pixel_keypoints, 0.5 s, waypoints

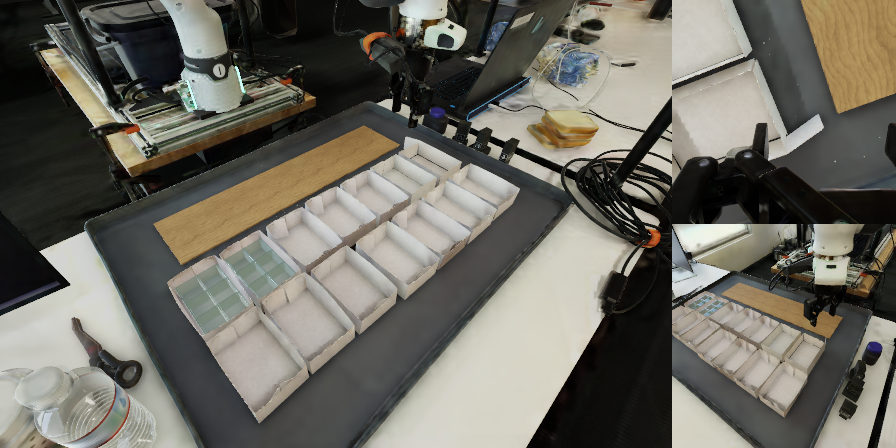R 161 -250 774, -2 69 72, -35 -68 64, 78. Camera 469, 1 -70 -72

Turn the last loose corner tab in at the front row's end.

R584282514582372513568344510
